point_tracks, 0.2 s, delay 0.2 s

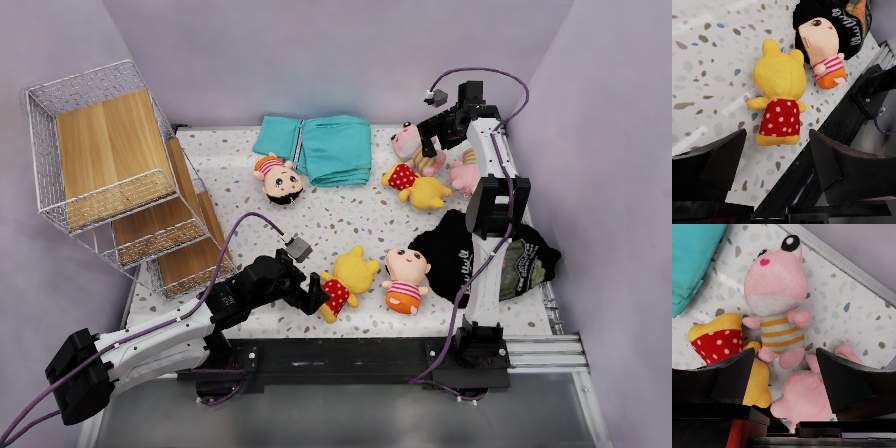R 298 -233 1110, -29 -7 95, 85 -48 22, 88. L -54 150 908, 71 -17 68, 68 39 -62, 89. Camera 980, -1 -47 -88
0: (461.1, 139.7, 0.996)
1: (422.0, 153.5, 1.098)
2: (450.7, 137.9, 1.123)
10: (272.6, 300.9, 0.827)
11: (328.6, 297.2, 0.874)
12: (299.8, 275.1, 0.942)

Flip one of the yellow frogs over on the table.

0: (461.2, 139.7, 0.996)
1: (421.9, 153.5, 1.098)
2: (450.8, 137.9, 1.122)
10: (274.7, 303.9, 0.834)
11: (330.3, 301.8, 0.881)
12: (302.3, 279.4, 0.950)
